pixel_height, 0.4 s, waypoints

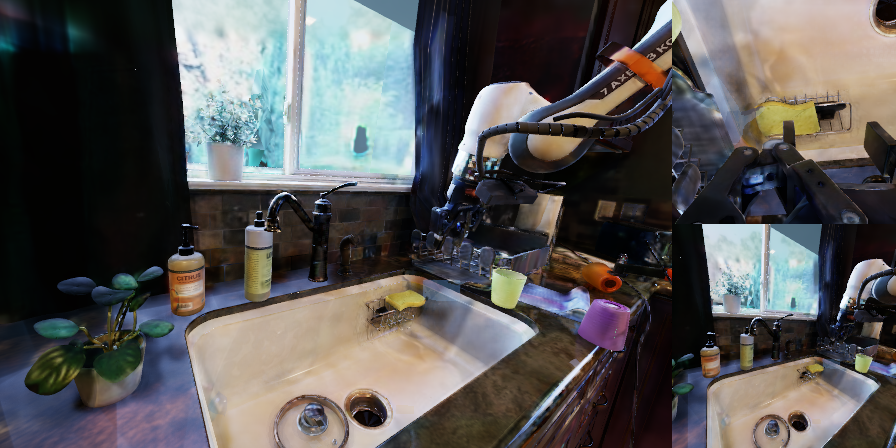R 282 157 627, -5 97 26, -91 6 -41, 55. Camera 324, 1 20 98, 100 -7 0

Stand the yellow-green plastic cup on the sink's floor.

R506240182484511491499
